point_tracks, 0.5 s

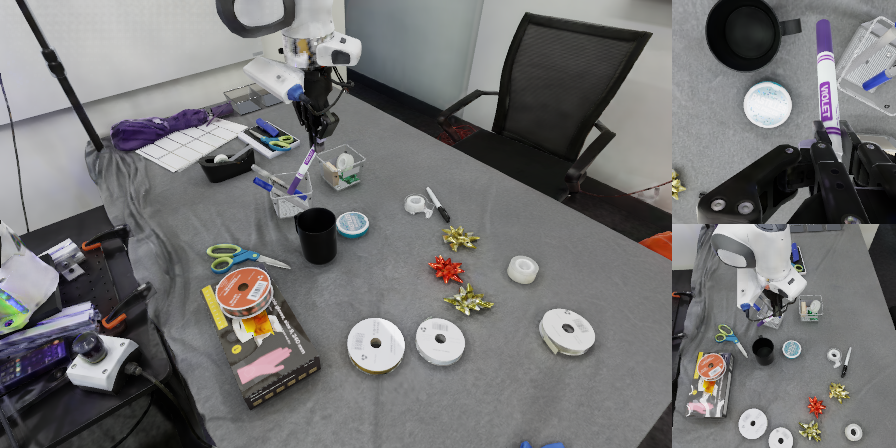R -39 -164 764, 3 72 70, -58 -56 60, 14. Camera 618, -5 -74 -67
0: (312.4, 86.9, 0.681)
1: (321.3, 147.6, 0.754)
2: (312.2, 140.4, 0.774)

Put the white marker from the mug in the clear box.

0: (305.3, 79.9, 0.734)
1: (308.7, 137.5, 0.806)
2: (306.3, 133.2, 0.820)
